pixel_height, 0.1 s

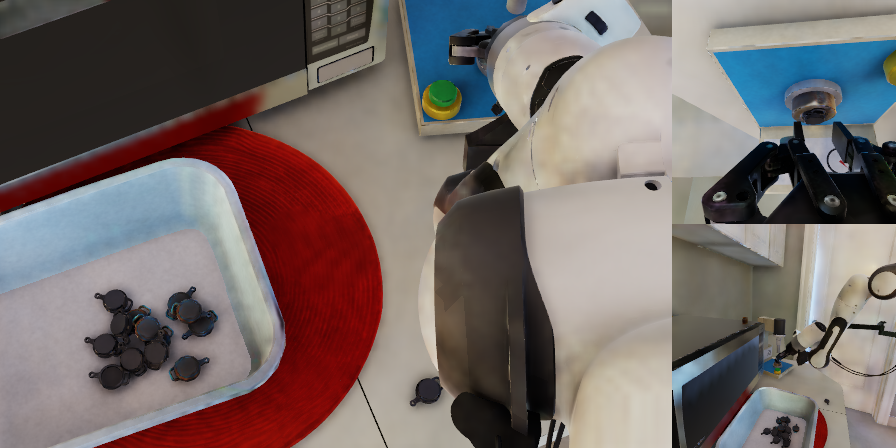R 175 884 684, 1 70 72, -100 0 1, 33. Camera 954, 0 88 47, 100 0 0

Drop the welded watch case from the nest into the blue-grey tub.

R511039061498500500499
